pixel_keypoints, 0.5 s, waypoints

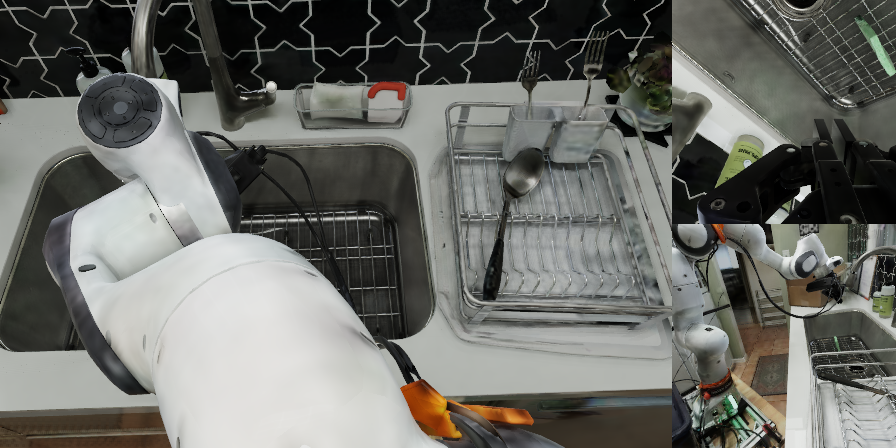R -242 -58 768, -18 11 98, -66 72 -20, 10. Camera 778, -2 -53 -85

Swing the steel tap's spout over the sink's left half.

R333324396352332410338341414
